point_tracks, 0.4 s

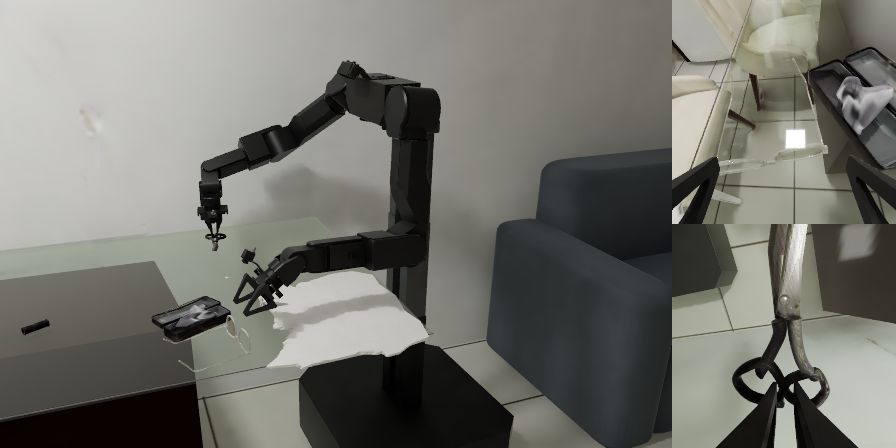R -420 32 2145, 1 94 35, -98 8 -18, 13. L -231 201 1537, -74 65 -19, -39 -18 91, 99. Base. Camera 805, 0 -94 -34
0: (211.9, 200.3, 2.103)
1: (219.5, 232.8, 2.148)
2: (209.9, 233.6, 2.142)
10: (279.4, 273.0, 1.559)
11: (237.1, 298.4, 1.591)
12: (249.2, 312.5, 1.483)
base: (0.000, 0.000, 0.000)

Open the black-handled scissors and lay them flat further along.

0: (210.3, 198.3, 2.096)
1: (215.5, 231.3, 2.138)
2: (209.6, 231.6, 2.135)
